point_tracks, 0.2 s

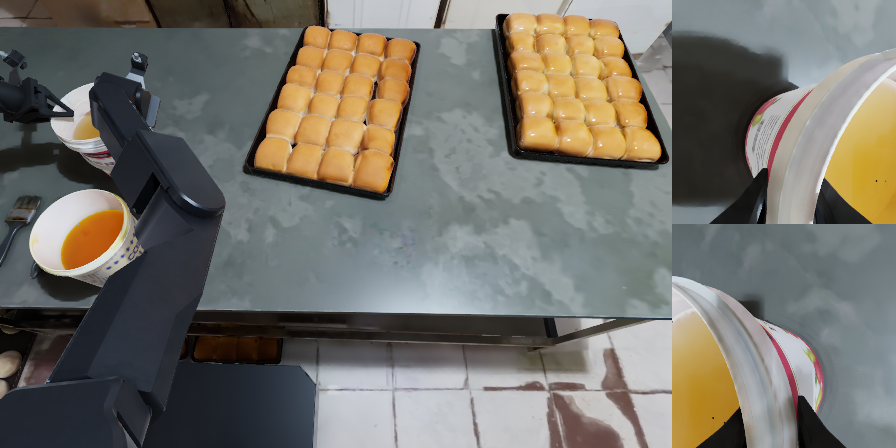R -453 -250 802, -34 -6 94, 92 20 34, 23. L -623 -252 802, 39 4 92, 91 -20 -37, 23. Camera 754, -1 -46 -89
0: (126.7, 100.6, 0.689)
1: (127.9, 112.1, 0.794)
2: (148.6, 117.9, 0.809)
10: (-2.4, 93.7, 0.692)
11: (70.4, 111.0, 0.794)
12: (58.8, 116.9, 0.810)

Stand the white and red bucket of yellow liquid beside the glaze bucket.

0: (127.6, 101.4, 0.690)
1: (134.2, 114.7, 0.800)
2: (143.9, 117.4, 0.807)
10: (-2.4, 93.7, 0.692)
11: (67.2, 112.6, 0.799)
12: (61.9, 115.3, 0.806)
